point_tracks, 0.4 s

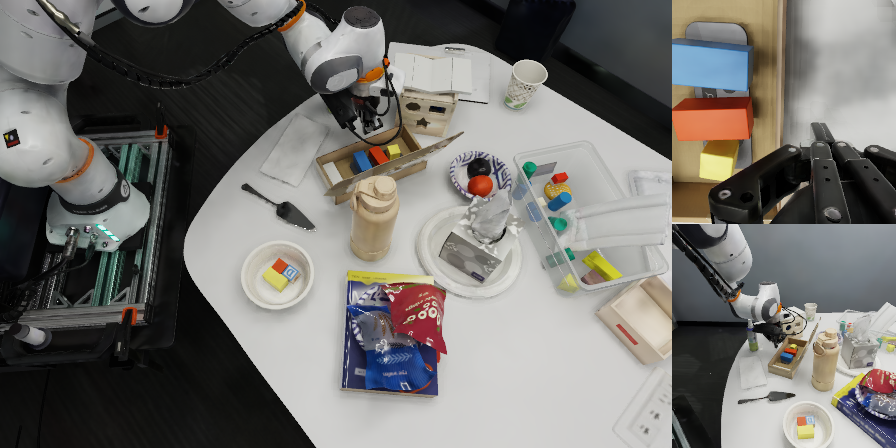R 80 -247 1125, 8 43 90, -45 -79 42, 1. Camera 918, 0 -47 -88
0: (365.7, 97.6, 1.017)
1: (368.6, 132.1, 1.121)
2: (364.9, 126.6, 1.129)

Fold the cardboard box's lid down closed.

0: (368.0, 100.1, 1.024)
1: (371.0, 134.1, 1.128)
2: (367.3, 128.7, 1.136)
